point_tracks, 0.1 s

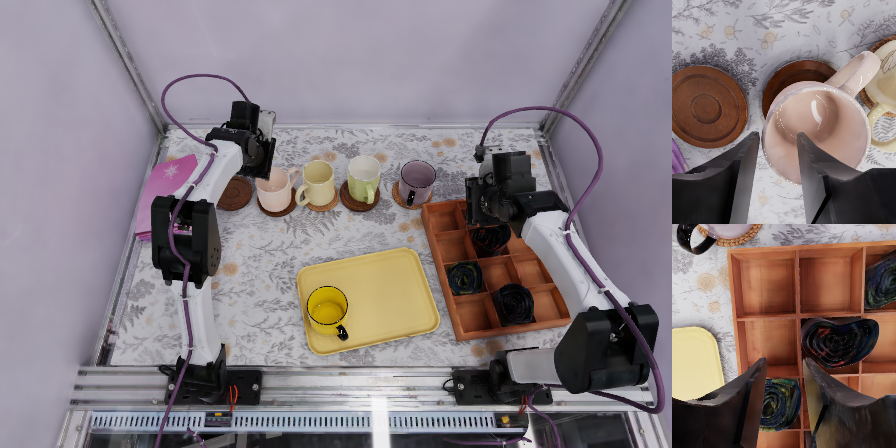R 310 -22 956, -6 -13 99, 99 -10 5, 32. L -191 -127 1088, 10 -1 99, 98 18 -10, 32. Camera 976, -1 -52 -86
0: (499.3, 220.6, 0.837)
1: (464.3, 215.1, 0.955)
2: (487.1, 212.7, 0.957)
10: (245.7, 167.9, 0.969)
11: (270.4, 175.4, 1.085)
12: (250.8, 172.0, 1.091)

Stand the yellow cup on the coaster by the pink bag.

0: (499.4, 220.6, 0.837)
1: (464.4, 215.1, 0.954)
2: (487.2, 212.7, 0.957)
10: (246.3, 175.9, 0.925)
11: (274.7, 183.9, 1.039)
12: (254.7, 178.3, 1.048)
